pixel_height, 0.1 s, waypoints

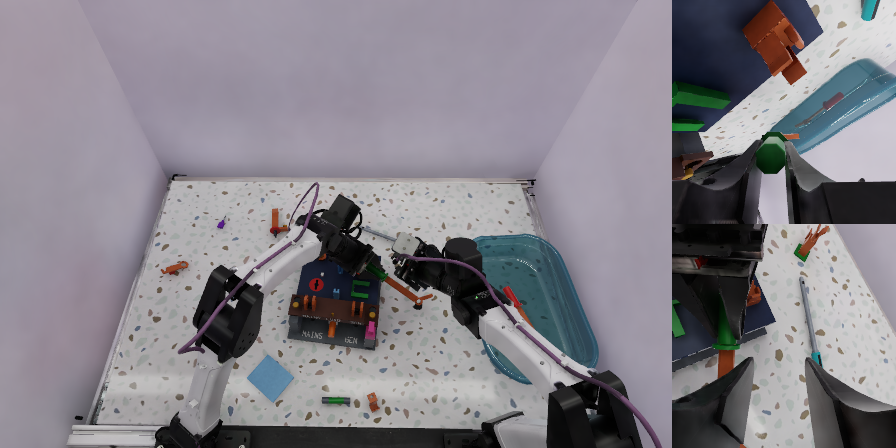R 149 824 464, -62 42 66, 51 -42 75, 41. L 91 884 464, 55 83 8, 58 -45 69, 18. Camera 996, -1 83 56, 100 1 0

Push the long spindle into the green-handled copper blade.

R406257171494496498501 L377272112500500501482
